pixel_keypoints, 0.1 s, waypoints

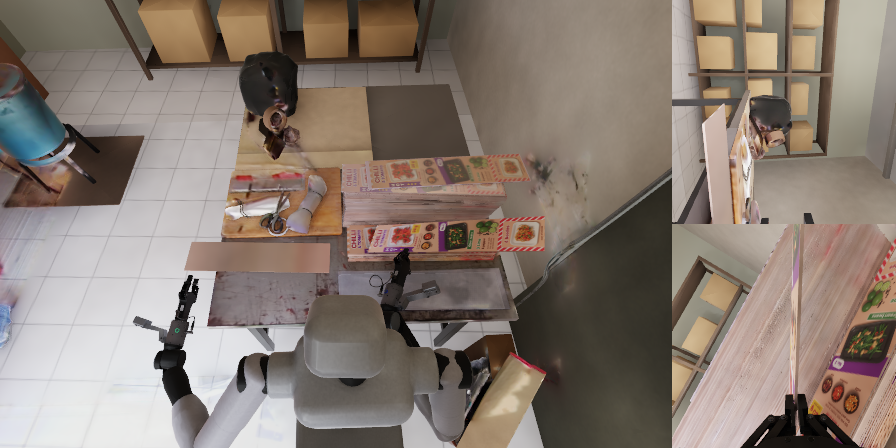R 241 95 1186, 34 -78 53, 48 63 62, 2. L -501 199 1215, 11 -90 42, -4 -43 -90, 33. Camera 1222, -2 -52 -86

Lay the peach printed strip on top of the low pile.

R559585509562539523562543518 L342638519349583518358592524
